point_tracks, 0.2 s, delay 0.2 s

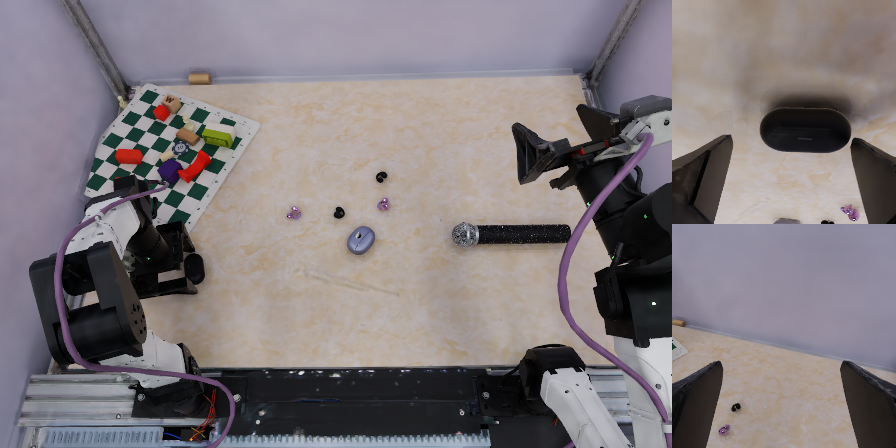R 280 -133 653, -30 -91 28, 95 -28 9, 87. L -295 91 1013, 5 50 86, -20 -84 50, 87. Camera 960, -4 -47 -88
0: (594.8, 205.0, 0.620)
1: (515.1, 132.0, 0.649)
2: (591.5, 109.8, 0.658)
10: (167.6, 241.2, 0.909)
11: (186.3, 246.6, 1.040)
12: (189.4, 294.2, 0.986)

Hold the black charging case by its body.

0: (594.9, 205.1, 0.619)
1: (515.2, 132.0, 0.648)
2: (591.5, 109.7, 0.658)
10: (170.1, 242.4, 0.926)
11: (187.7, 245.3, 1.056)
12: (191.5, 292.8, 1.006)
